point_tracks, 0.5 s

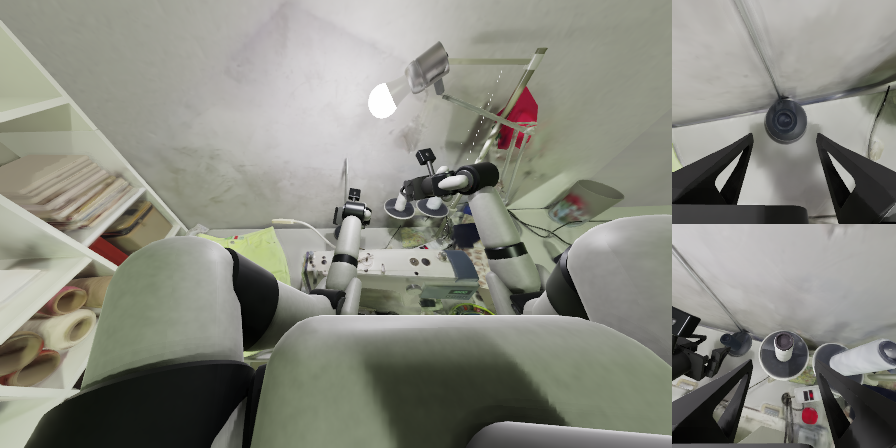R 264 -119 647, -16 -8 98, 97 -22 14, 75. L 55 -20 787, 1 5 100, 99 17 -2, 78. Base. Camera 695, 0 -70 -72
0: (436.9, 185.2, 0.529)
1: (400.1, 192.1, 0.640)
2: (425.2, 186.8, 0.654)
10: (351.2, 216.6, 0.667)
11: (360.8, 221.3, 0.786)
12: (337.6, 217.3, 0.788)
base: (0.000, 0.000, 0.000)

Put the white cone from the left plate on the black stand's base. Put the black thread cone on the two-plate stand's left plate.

0: (434.8, 185.5, 0.542)
1: (399.4, 192.9, 0.653)
2: (424.0, 187.5, 0.667)
10: (350.3, 218.0, 0.683)
11: (360.1, 222.3, 0.801)
12: (337.0, 218.7, 0.803)
